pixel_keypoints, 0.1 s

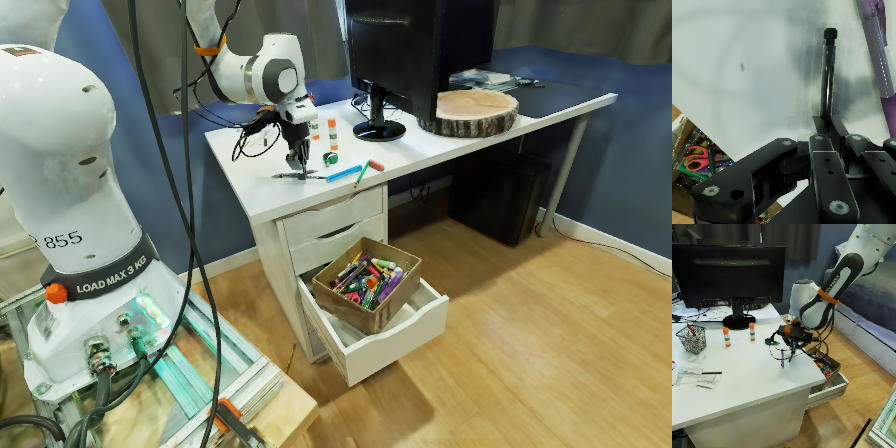R -94 -138 921, 9 81 58, 24 -59 77, 8. Camera 438, -9 -81 -58

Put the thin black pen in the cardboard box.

R475353425480421437480416431
